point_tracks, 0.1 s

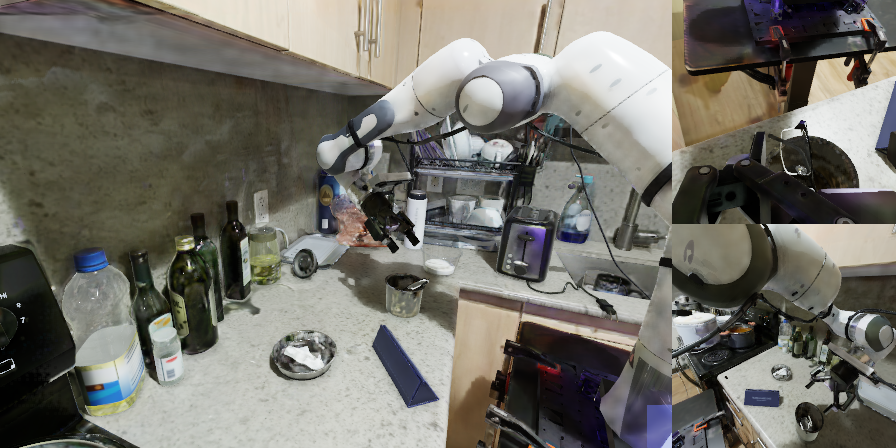R 180 60 822, 52 76 -39, -72 14 -68, 88. Camera 485, 2 -95 -31
0: (380.2, 212.2, 0.868)
1: (419.1, 243.8, 0.859)
2: (394.8, 252.1, 0.785)

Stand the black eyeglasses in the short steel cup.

done
